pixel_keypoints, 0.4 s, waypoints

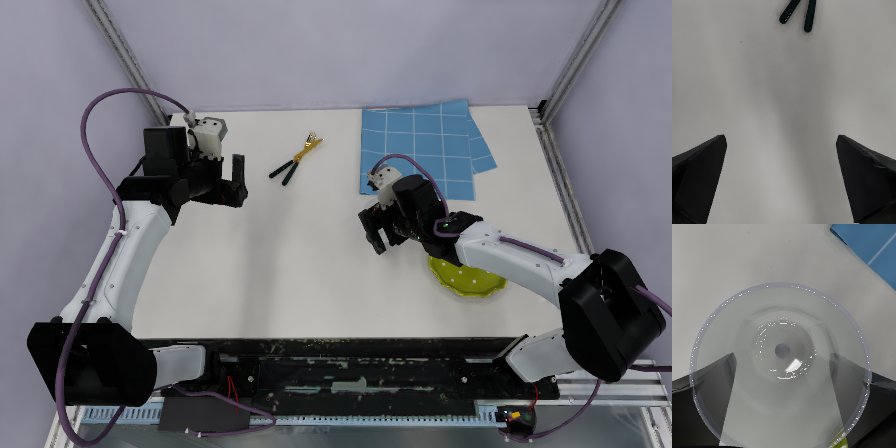R 106 5 866, -43 -18 88, 79 -54 28, 79. L -239 -78 809, 21 -28 94, 97 20 -16, 89. Camera 860, -3 -50 -87

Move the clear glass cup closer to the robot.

R564609426511618418534569429 L356464500
